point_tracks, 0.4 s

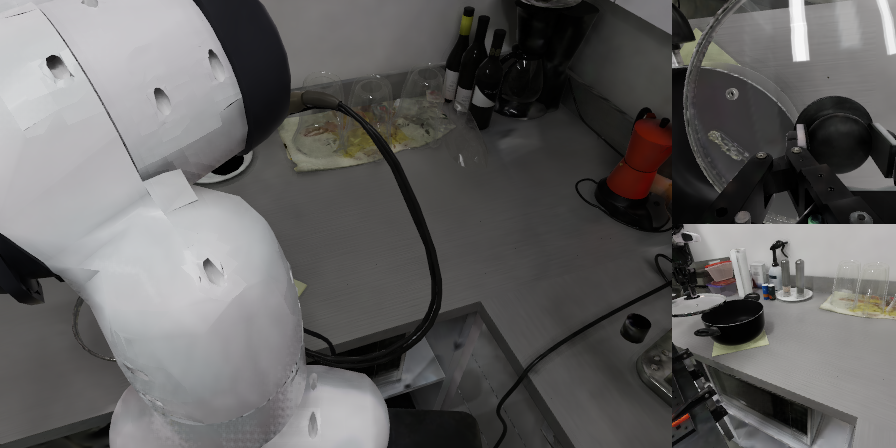R -342 109 844, 3 73 69, -97 19 -15, 47. Camera 874, 0 -69 -73
0: (114.2, 238.2, 0.762)
1: (158.0, 283.2, 0.849)
2: (117.9, 291.1, 0.839)

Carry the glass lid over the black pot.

0: (150.9, 211.7, 0.785)
1: (177.1, 257.5, 0.875)
2: (161.3, 260.7, 0.869)
